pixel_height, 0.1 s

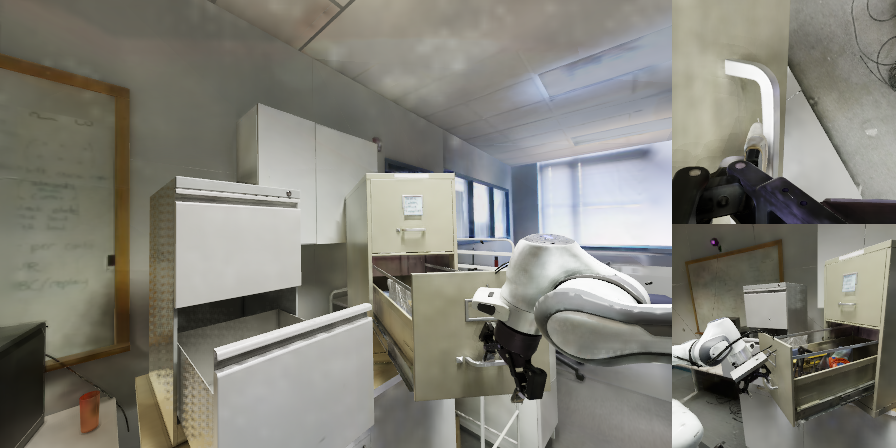R 361 351 579, -3 92 38, 9 38 -92, 89. Camera 538, 0 -3 100, 100 2 0

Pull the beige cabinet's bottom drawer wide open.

R506397173497502501500
